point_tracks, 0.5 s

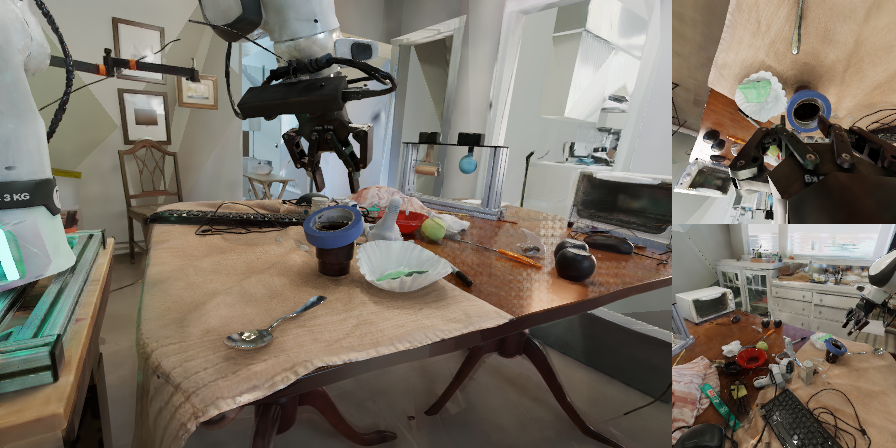R 2 -61 547, 19 83 53, -90 -7 43, 58. Camera 236, 6 -97 -23
0: (321.4, 111.3, 0.484)
1: (360.1, 186.7, 0.531)
2: (316.3, 185.8, 0.564)

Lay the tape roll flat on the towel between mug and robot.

0: (336.9, 110.0, 0.513)
1: (372.7, 181.9, 0.557)
2: (330.2, 182.0, 0.591)
